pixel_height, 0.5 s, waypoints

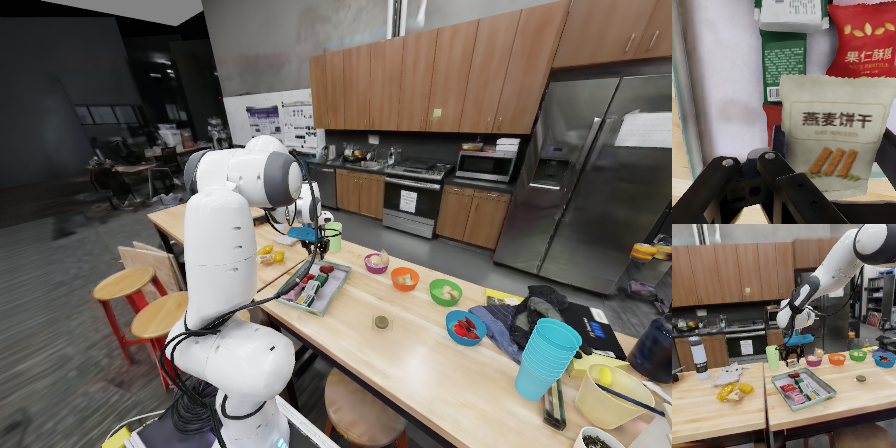R -118 580 858, 1 100 2, -89 0 46, 60. Camera 701, -2 44 90, 100 5 0

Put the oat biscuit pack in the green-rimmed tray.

R313262053498495501460
